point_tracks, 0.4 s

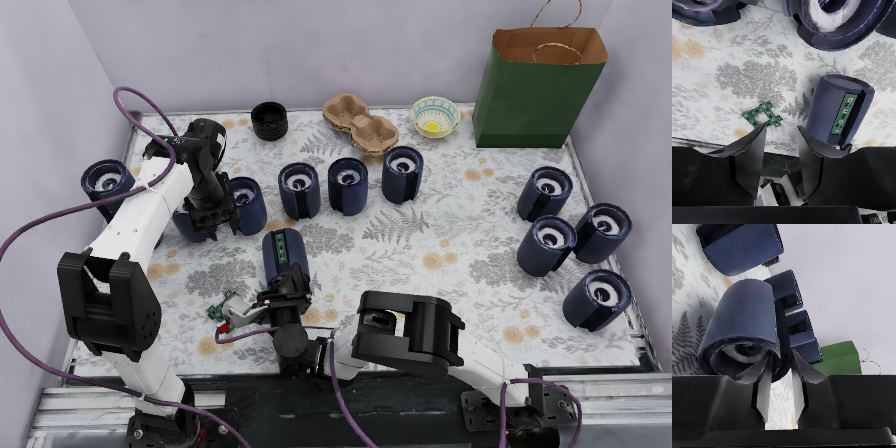R -87 92 964, -26 -83 50, 34 -56 -75, 18. L -219 12 948, -1 33 94, 95 -31 11, 34. Camera 952, -3 -54 -84
0: (305.4, 327.7, 0.904)
1: (289.0, 275.5, 0.978)
2: (294.3, 266.0, 0.949)
10: (208.2, 207.6, 0.835)
11: (236.5, 225.9, 0.951)
12: (209.4, 234.5, 0.945)

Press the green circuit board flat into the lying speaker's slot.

0: (298.5, 319.6, 0.850)
1: (291.3, 263.1, 0.925)
2: (294.9, 257.6, 0.911)
10: (199.1, 208.7, 0.828)
11: (228.2, 226.1, 0.945)
12: (200.7, 233.7, 0.940)
